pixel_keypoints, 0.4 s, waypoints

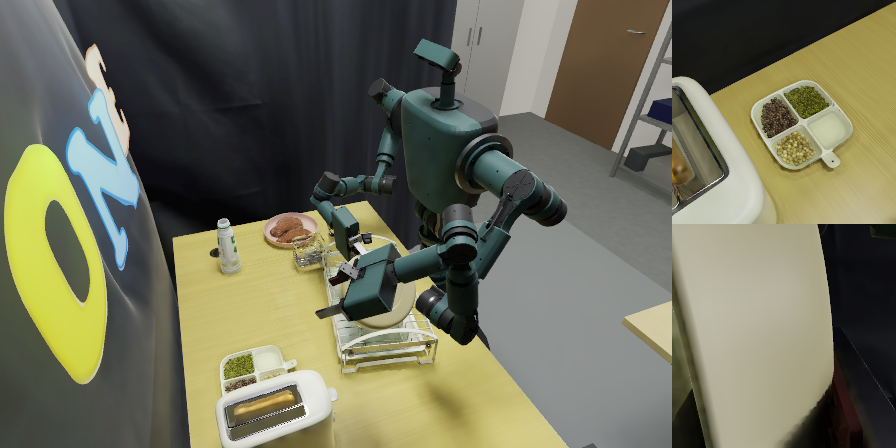R 81 95 1117, 48 59 -65, -9 -70 -71, 16. L -12 143 850, -79 36 49, 25 -54 80, 85. Camera 962, 0 -83 -56

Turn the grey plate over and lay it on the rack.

R511531509533576503533570514 L545581500500581503486638497
